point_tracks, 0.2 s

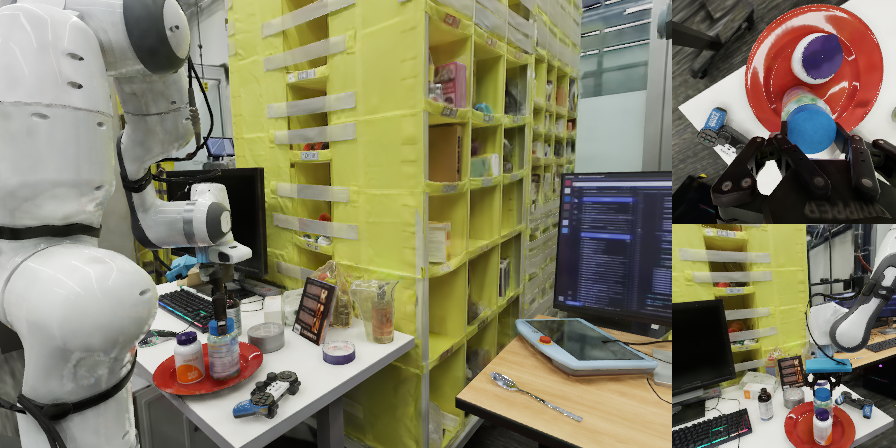R -275 245 913, 4 99 15, -29 -13 95, 60. Camera 489, -4 -99 -14
0: (218.0, 277.6, 0.896)
1: (222.1, 332.4, 0.876)
2: (222.1, 319.7, 0.951)

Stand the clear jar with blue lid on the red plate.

0: (217.6, 274.9, 0.894)
1: (221.9, 331.7, 0.863)
2: (221.6, 315.7, 0.959)
